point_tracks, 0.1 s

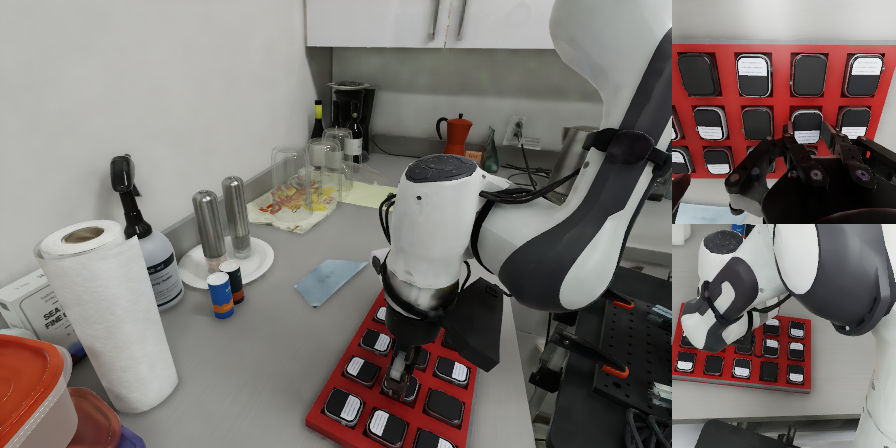R 100 238 497, -2 88 47, -45 41 -79, 41. Camera 483, 2 -88 -48
0: (411.9, 322.2, 0.440)
1: (406.9, 365.2, 0.521)
2: (395.3, 396.9, 0.473)

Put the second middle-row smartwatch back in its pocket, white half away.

0: (411.6, 326.6, 0.443)
1: (403.4, 378.5, 0.508)
2: (399.5, 389.5, 0.492)
